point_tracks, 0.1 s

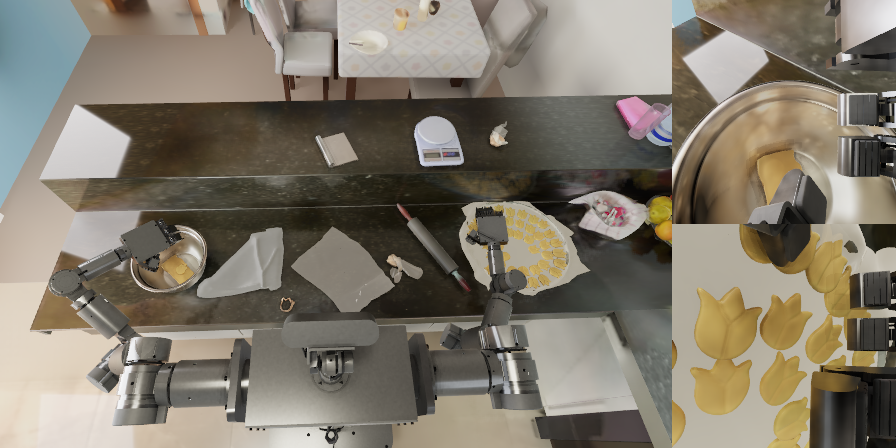R 570 23 1416, 5 25 97, -54 82 -18, 39, tips -59 -66 136, -68 -114 135, -44 -130 133, -6 -90 63. L -579 81 1174, -38 40 84, 35 -78 53, 22, tips -57 92 119, -57 117 115, -35 143 124, -11 105 32. Camera 1257, 2 -51 -86
0: (490.3, 222.1, 1.300)
1: (482.6, 223.6, 1.422)
2: (475.6, 235.9, 1.411)
3: (-0.059, -0.066, 0.136)
4: (-0.068, -0.114, 0.135)
5: (-0.044, -0.130, 0.133)
6: (-0.006, -0.090, 0.063)
10: (159.5, 235.2, 1.074)
11: (164.6, 243.5, 1.185)
12: (156.9, 253.9, 1.163)
13: (-0.057, 0.092, 0.119)
14: (-0.057, 0.117, 0.115)
15: (-0.035, 0.143, 0.124)
16: (-0.011, 0.105, 0.032)

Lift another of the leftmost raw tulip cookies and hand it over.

0: (490.3, 222.6, 1.300)
1: (485.7, 225.1, 1.419)
2: (475.8, 236.3, 1.412)
4: (-0.068, -0.113, 0.135)
10: (159.5, 235.2, 1.074)
11: (164.8, 243.3, 1.186)
12: (156.7, 254.1, 1.163)
14: (-0.057, 0.116, 0.114)
15: (-0.034, 0.142, 0.123)
